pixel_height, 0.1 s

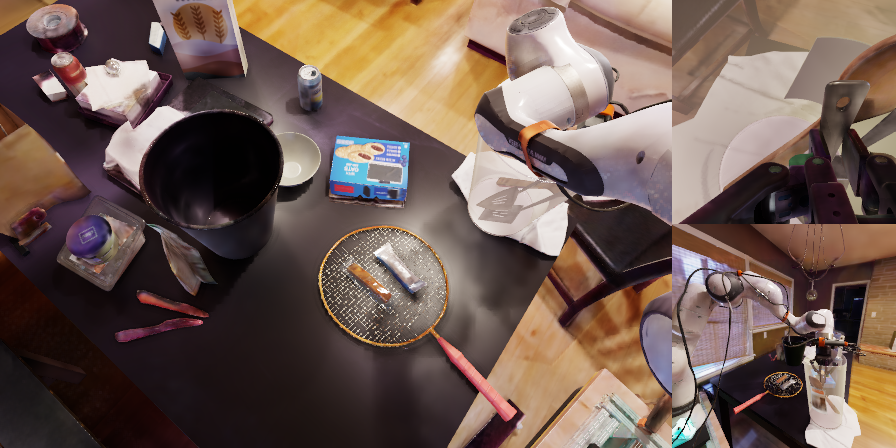R 431 721 493, 43 89 -15, -36 2 -93, 15. Camera 959, 0 89 46, 100 0 0

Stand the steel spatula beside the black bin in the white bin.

R550162242507500496485
